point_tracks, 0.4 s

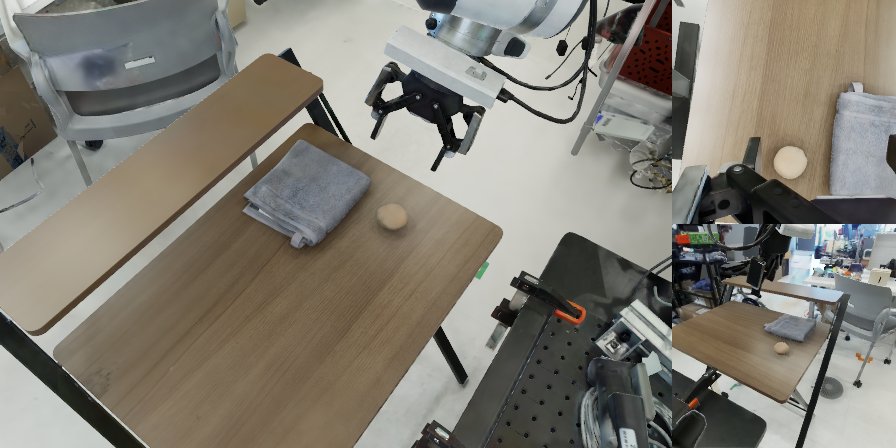R 93 -97 780, -32 74 59, -86 -48 14, 89. Camera 812, 0 -58 -81
0: (440.3, 76.7, 0.709)
1: (438.3, 172.6, 0.773)
2: (368.9, 135.9, 0.788)

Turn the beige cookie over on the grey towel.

0: (434.9, 132.0, 0.839)
1: (413.4, 211.6, 0.894)
2: (388.1, 162.0, 0.953)
